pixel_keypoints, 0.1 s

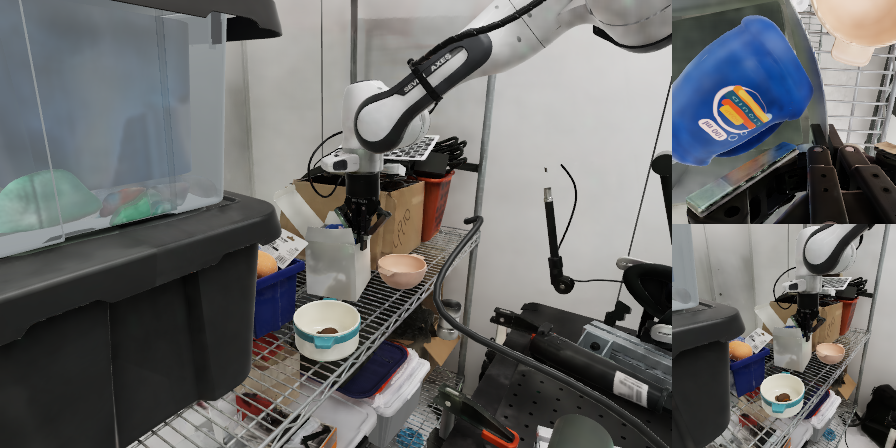R 58 46 912, 1 96 28, 86 14 -49, 5. Camera 453, 0 -95 -30

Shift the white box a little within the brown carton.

R526455493517529501534534491
